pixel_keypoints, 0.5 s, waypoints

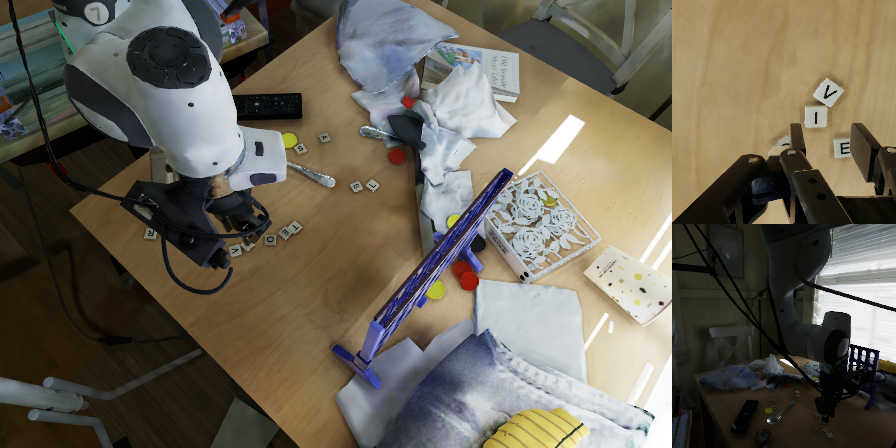R -151 11 682, -2 46 89, -81 -52 25, 37. Camera 676, 2 -46 -89

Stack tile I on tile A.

R393458537423531531394501532
